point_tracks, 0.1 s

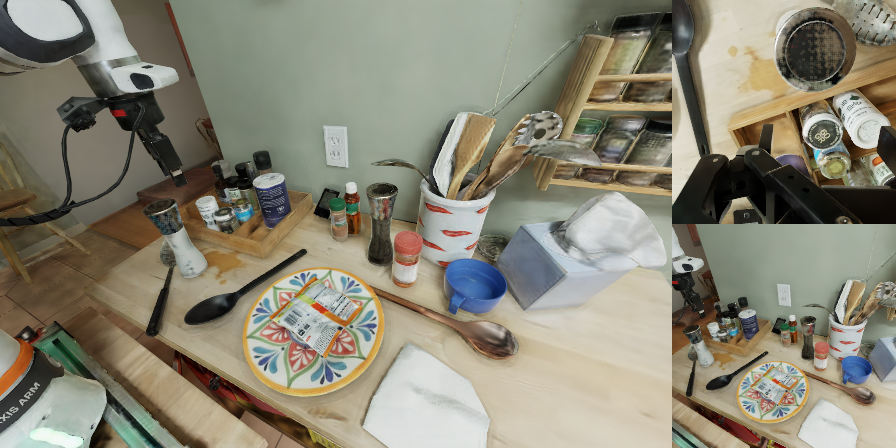R -345 -98 554, 11 78 62, -69 -38 61, 78. Camera 449, -8 -81 -59
0: (143.3, 121.4, 0.480)
1: (183.1, 185.2, 0.525)
2: (168.8, 172.5, 0.584)

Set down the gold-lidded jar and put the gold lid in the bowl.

0: (192.1, 126.9, 0.569)
1: (218.1, 182.3, 0.609)
2: (206.2, 171.4, 0.670)
